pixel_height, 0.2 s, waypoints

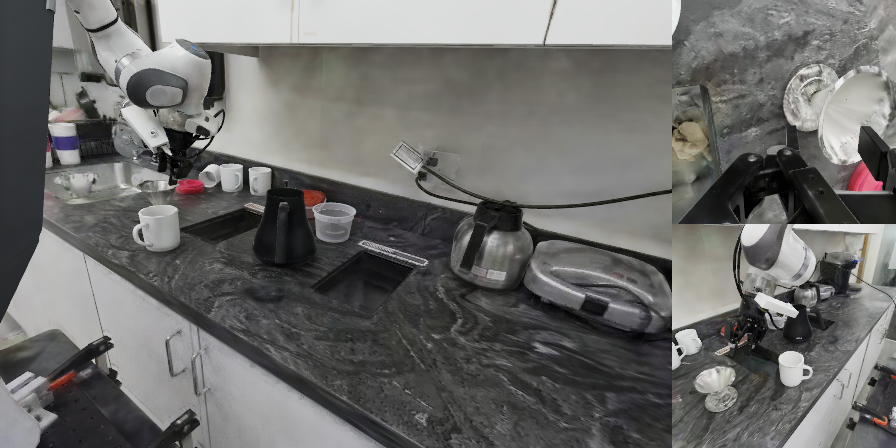R -431 246 867, -40 87 29, -71 -50 50, 49. Camera 380, 3 38 93, 100 -7 0

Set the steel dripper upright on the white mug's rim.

R172175131501501502499
